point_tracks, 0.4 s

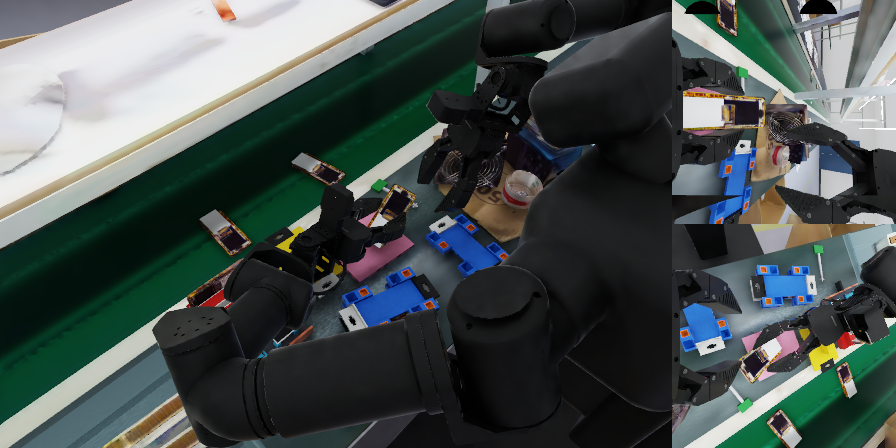R 179 -51 970, -38 68 63, -31 -73 60, 73. L 106 -24 1038, 61 -33 72, 76 50 -42, 52. Camera 862, 0 -64 -77
0: (467.0, 146.4, 0.894)
1: (443.1, 214.3, 0.942)
2: (422.1, 179.3, 0.998)
10: (353.9, 232.7, 0.952)
11: (404.1, 220.8, 1.024)
12: (375.1, 203.1, 1.053)

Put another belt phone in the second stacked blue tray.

0: (467.0, 146.4, 0.894)
1: (443.2, 214.5, 0.942)
2: (422.0, 179.2, 0.998)
10: (345.5, 243.3, 0.956)
11: (395.9, 219.6, 1.016)
12: (371.9, 204.9, 1.040)
